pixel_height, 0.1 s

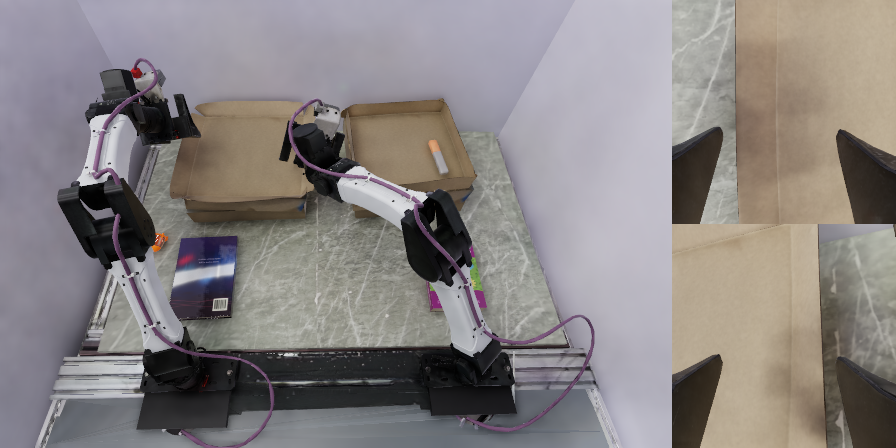R -65 690 642, -16 36 92, 95 32 4, 87. L -390 678 674, 18 68 71, 97 -26 0, 87. Camera 858, 2 86 52, 100 -2 0

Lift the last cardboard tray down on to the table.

R306155146496500497501 L186145143492501497501
